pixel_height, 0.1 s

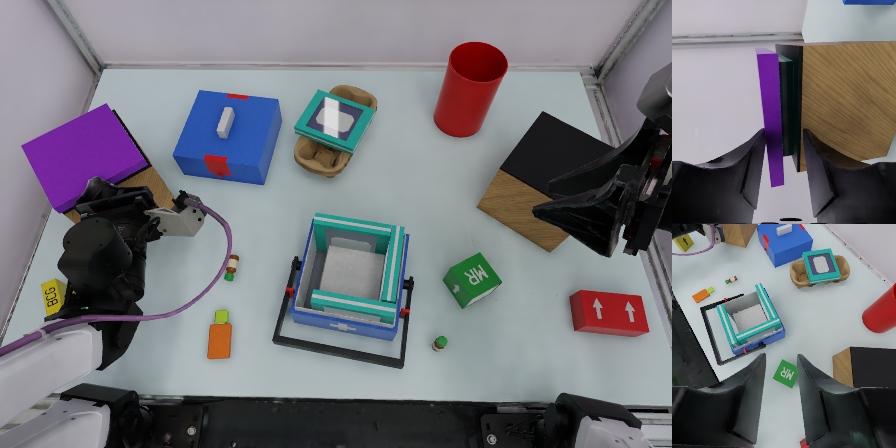R 217 371 218, -75 38 54, 58 0 81, 34. L -362 550 338, -23 18 96, 10 98 -16, 38. Camera 707, -1 89 45, 100 1 0

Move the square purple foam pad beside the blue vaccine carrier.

R555197337500500500501 L105184166503501499501
